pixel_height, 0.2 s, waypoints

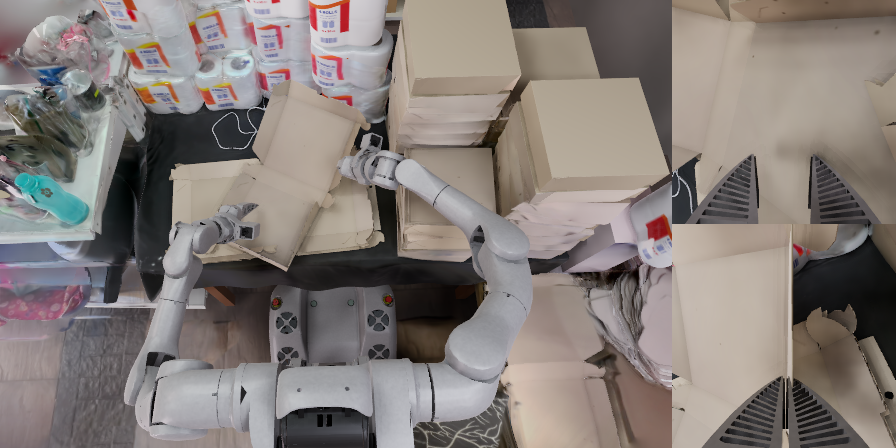R 9 1255 670, -34 82 46, 89 44 -13, 2. L -266 1305 526, 26 83 50, -12 54 -83, 56. Camera 1359, -1 93 36, 100 1 0

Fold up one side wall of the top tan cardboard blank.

R338164115509496495498 L253217052499499501501
